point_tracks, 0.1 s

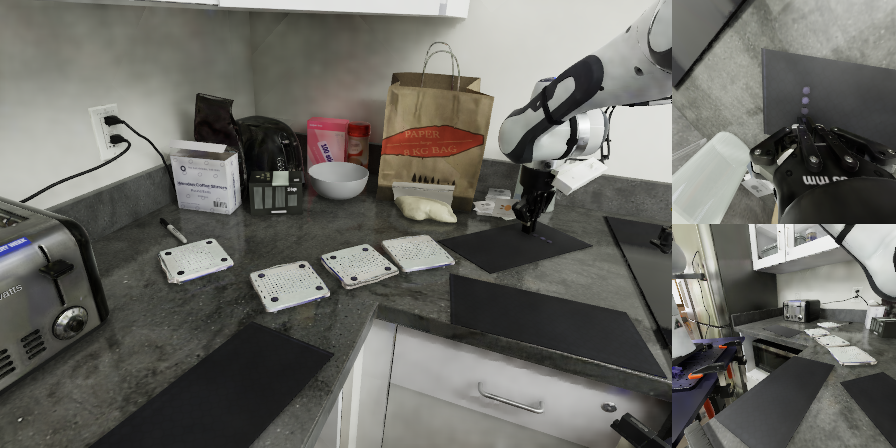R 463 8 954, 11 84 53, -82 37 -43, 11. Camera 447, 3 -89 -46
0: (537.2, 182.3, 0.891)
1: (533.1, 224.8, 0.961)
2: (525.1, 229.7, 0.947)

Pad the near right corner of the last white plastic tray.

0: (534.3, 184.0, 0.874)
1: (532.4, 224.9, 0.947)
2: (527.1, 228.9, 0.940)
